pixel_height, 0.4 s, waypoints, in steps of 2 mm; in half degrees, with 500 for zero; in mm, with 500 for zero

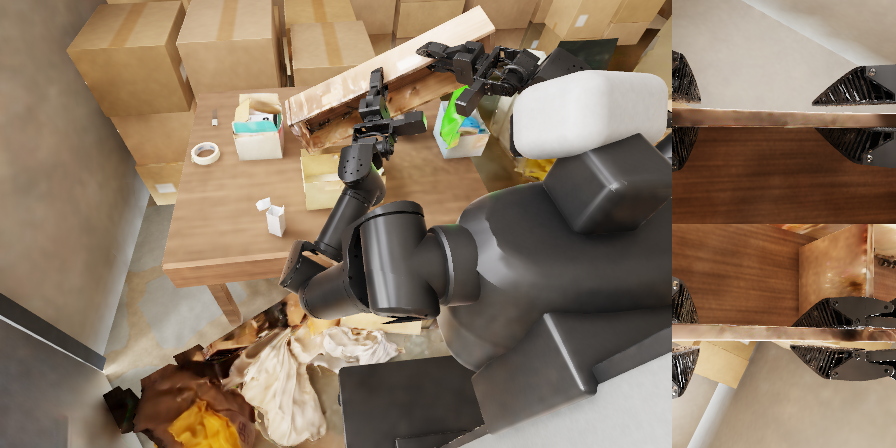R 217 450 906, -70 18 69, -40 -90 -18, 11. L 120 495 897, 17 -25 95, 41 90 17, 10. Camera 1687, 0 79 62, 100 0 0

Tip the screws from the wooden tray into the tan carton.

R421064611521490503489 L382082588522490503490
